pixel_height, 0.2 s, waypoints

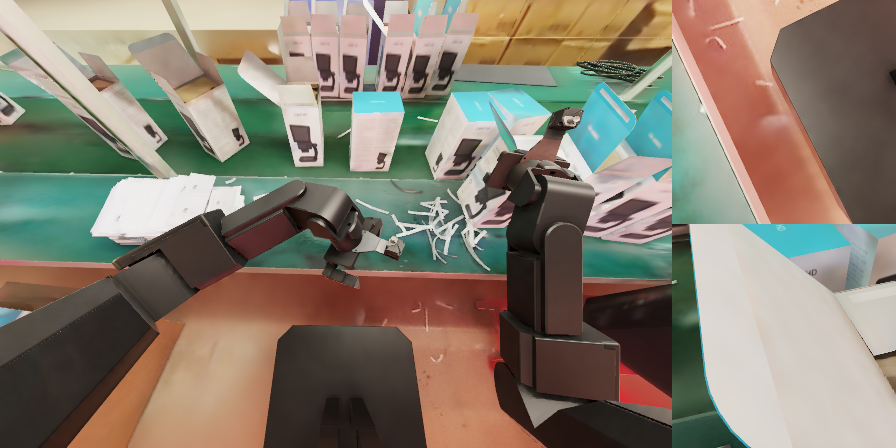R 350 316 339, 23 38 89, 97 1 -25, 0. L 57 437 154, 42 88 -22, -46 0 -89, 99. Base. Camera 600, -1 86 50, 100 1 0

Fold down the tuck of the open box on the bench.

R523148307498501499500 L365264164500500500500 B500500500
